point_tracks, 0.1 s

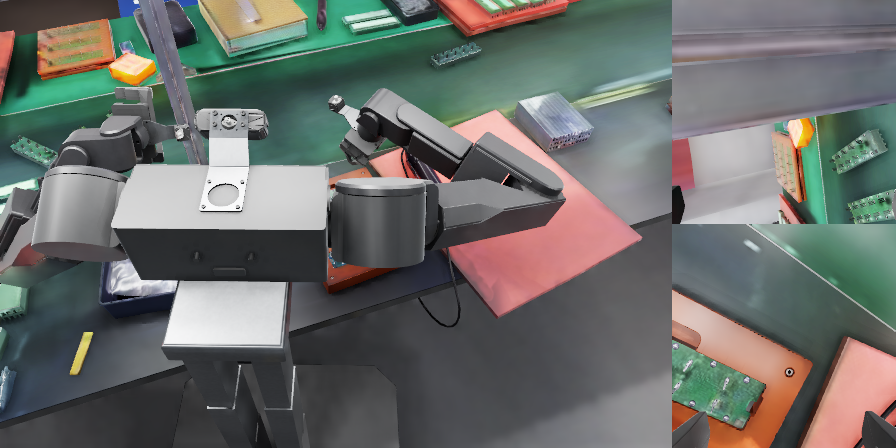R 57 -165 1158, -17 32 93, 60 -71 35, 70. L -367 -215 1034, 5 -51 86, 0 86 51, 100. Camera 928, -1 -62 -78
0: (374.2, 122.8, 1.046)
1: (349.5, 163.4, 1.142)
2: (373.1, 136.6, 1.174)
10: (127.6, 138.1, 0.931)
11: (156.6, 144.3, 1.064)
12: (145.4, 86.0, 1.003)

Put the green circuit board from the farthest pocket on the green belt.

0: (371.2, 119.8, 1.044)
1: (351.0, 163.4, 1.137)
2: (367.7, 137.1, 1.169)
10: (127.6, 138.2, 0.931)
11: (156.5, 144.1, 1.064)
12: (145.5, 86.3, 1.004)
